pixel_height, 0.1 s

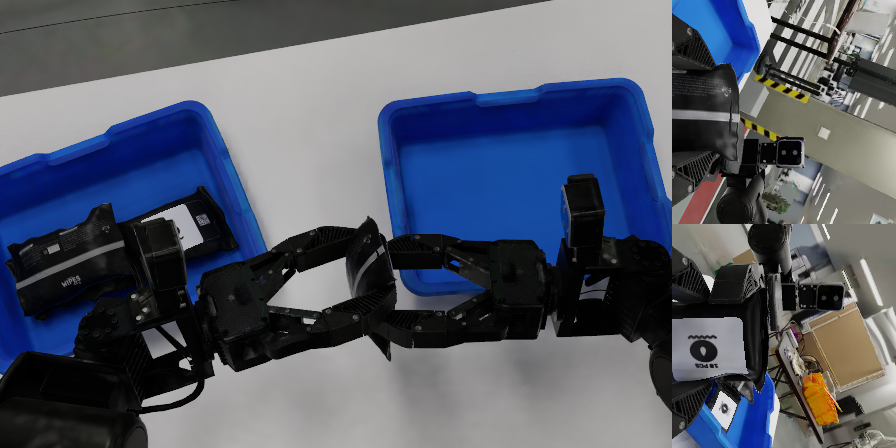R 35 734 179, -100 9 2, 6 42 91, 68. L 37 704 192, 93 8 36, 36 -41 -84, 67. Camera 921, 0 95 32, 100 0 0

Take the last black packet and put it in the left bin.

R369292187500499500460 L379266217500500500459
